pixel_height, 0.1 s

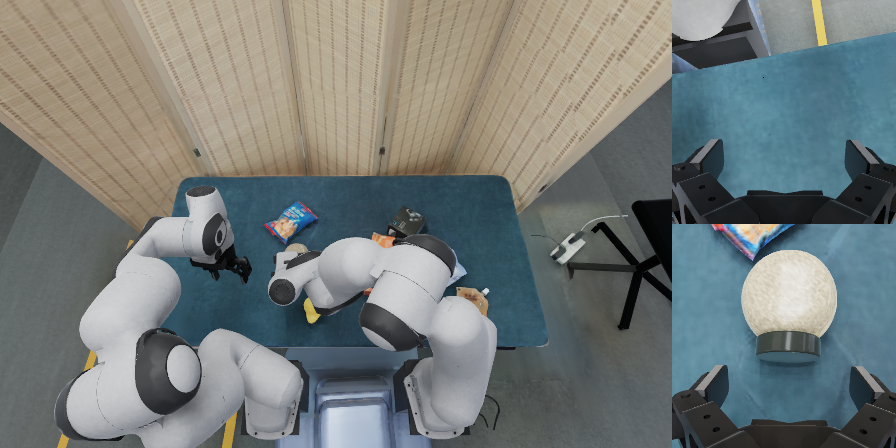R -168 1158 465, -3 86 51, 100 0 7, 85. L -346 1032 393, 1 94 -35, -98 8 18, 85. Camera 1242, -2 87 49, 100 2 0

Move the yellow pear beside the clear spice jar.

R295272083500500500501 L231280209499499500500
